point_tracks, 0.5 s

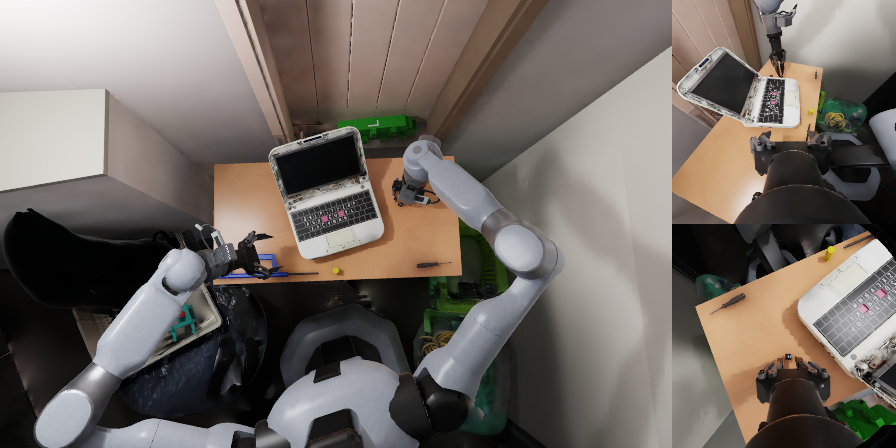R 199 -67 1368, -6 30 95, -93 -36 5, 28. L -164 77 1239, 63 -9 78, 34 92 -17, 87. Camera 1363, 0 -14 -99
0: (409.7, 187.3, 1.254)
1: (408.4, 204.8, 1.367)
2: (393.8, 199.3, 1.369)
10: (242.7, 258.2, 1.146)
11: (282.9, 270.0, 1.230)
12: (270.7, 234.1, 1.248)

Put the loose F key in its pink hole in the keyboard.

0: (409.4, 188.3, 1.262)
1: (408.1, 205.6, 1.375)
2: (393.7, 200.2, 1.377)
10: (242.7, 258.2, 1.146)
11: (282.9, 270.0, 1.230)
12: (270.7, 234.2, 1.248)
